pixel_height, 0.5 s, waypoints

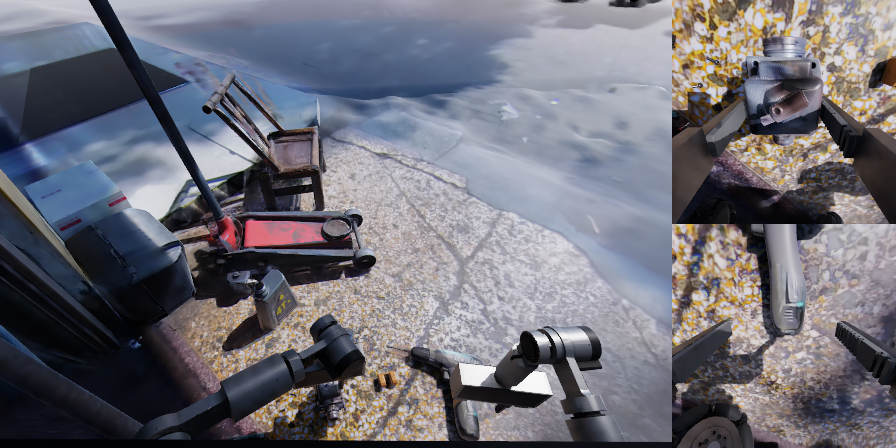R 304 808 226, 0 100 1, 99 0 -12, 86. L -34 845 280, 0 100 0, 98 0 19, 56. Base. Camera 941, -1 70 71, 100 2 0

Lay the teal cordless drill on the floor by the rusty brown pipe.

R470416058499499500499 L330386104500499500530 B500500500
